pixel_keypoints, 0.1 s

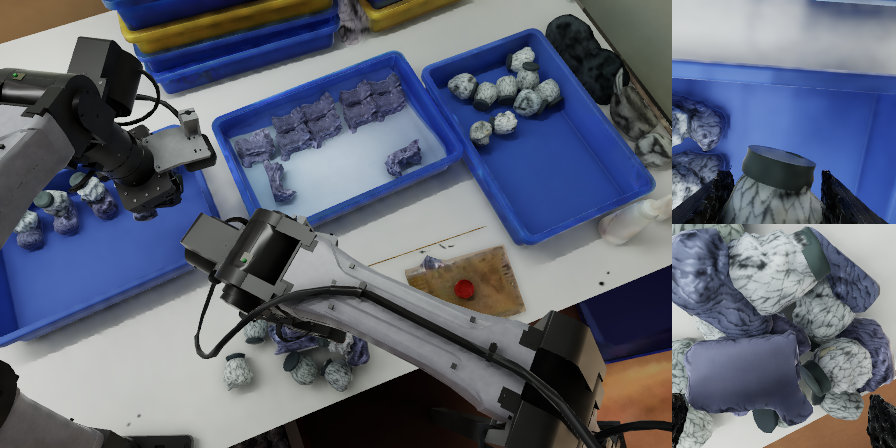R -44 123 593, 7 38 92, 97 20 -15, 91. L -249 -52 631, 9 24 97, 47 85 -25, 44. Camera 702, 0 -35 -94

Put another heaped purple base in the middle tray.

R451604521422613515500646525 L249424456312489468297440464
